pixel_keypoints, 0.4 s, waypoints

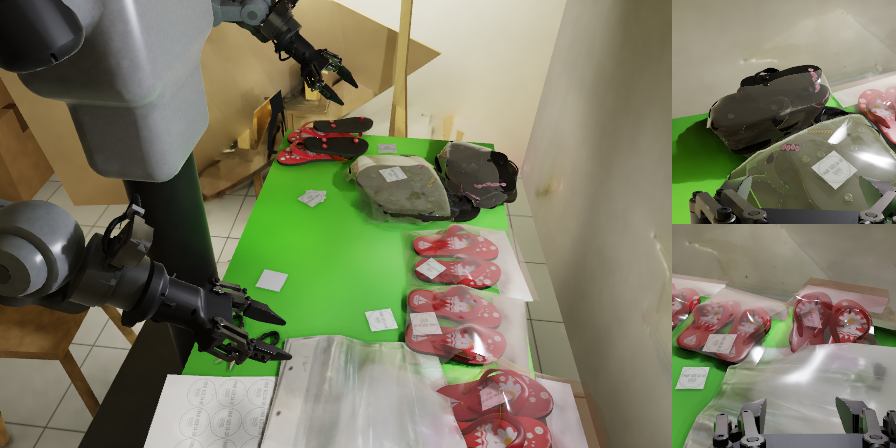R -70 146 672, 77 39 50, 21 59 -78, 58. L 29 -290 1175, 75 65 15, -38 60 -70, 89. Camera 748, 0 -77 -64

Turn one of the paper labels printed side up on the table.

R373624519433644539461682550
